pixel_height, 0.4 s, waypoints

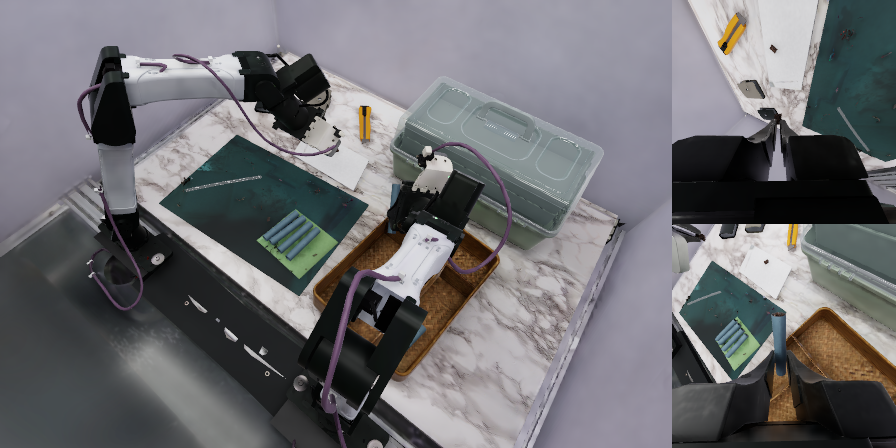R 126 680 447, -25 53 81, 95 29 10, 17. L -88 666 679, 29 88 38, -52 48 -71, 4. Camera 831, 0 85 52, 100 0 0

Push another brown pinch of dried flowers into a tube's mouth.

R373184161532474504493 L284115204518526519496
